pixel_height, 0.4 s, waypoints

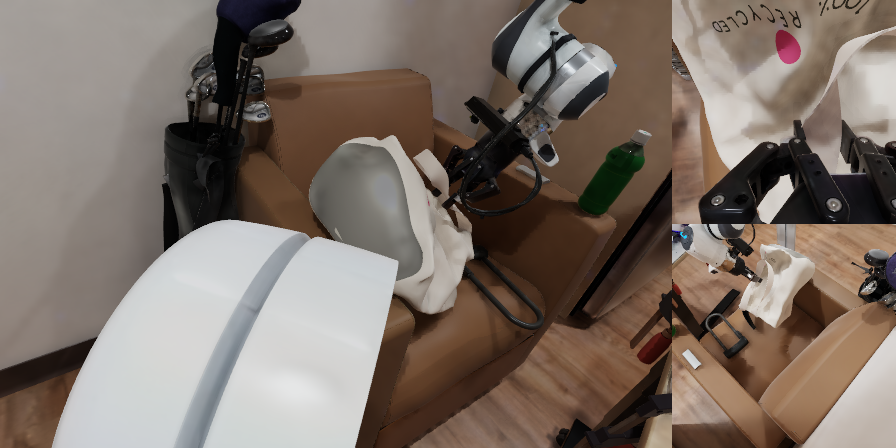R 256 402 648, -58 81 -10, -39 -17 91, 33. Camera 482, 6 60 80, 100 -9 0

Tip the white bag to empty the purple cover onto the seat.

R455188078485495500467
